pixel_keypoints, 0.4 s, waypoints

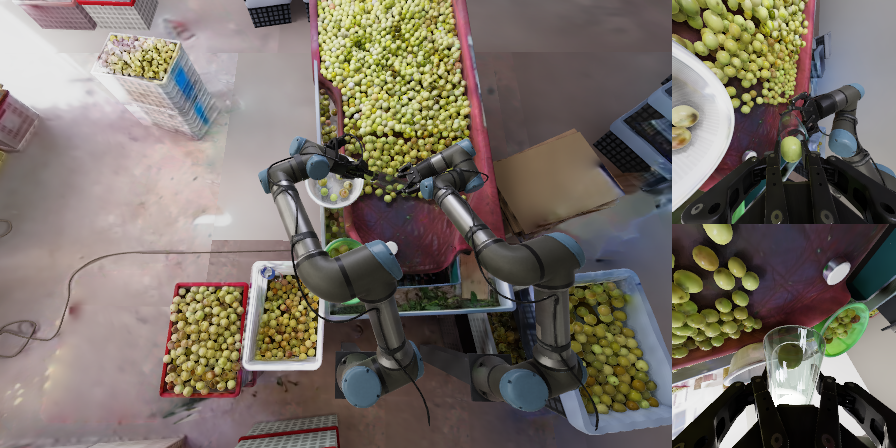R 245 -153 1295, -79 44 44, 15 82 -55, 62. L 123 -190 1215, 84 21 51, 55 -23 -80, 33. Camera 1432, 0 -28 -96

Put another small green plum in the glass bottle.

R585423500557439492560450509 L509412497537424501530430494
